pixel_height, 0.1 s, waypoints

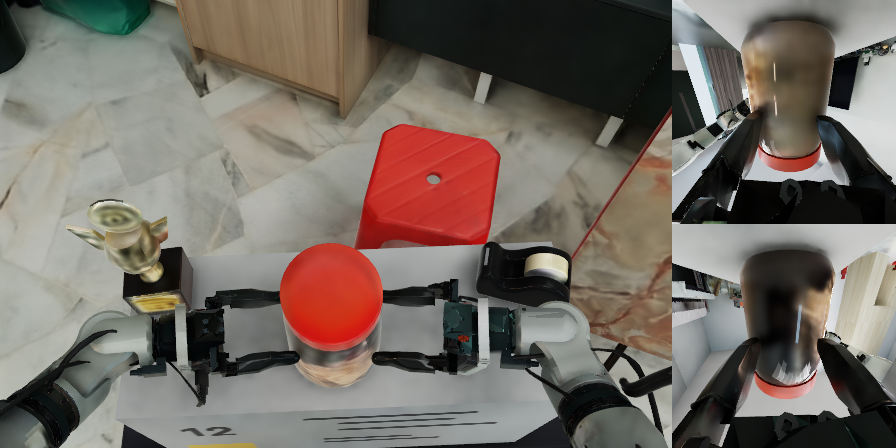R 48 607 225, -98 15 12, -12 2 -99, 57. L -67 606 224, 97 19 17, -16 -7 99, 57. Camera 1071, -1 86 50, 100 1 0

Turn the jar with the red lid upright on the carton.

R366331470506491498499 L297332474504508500499
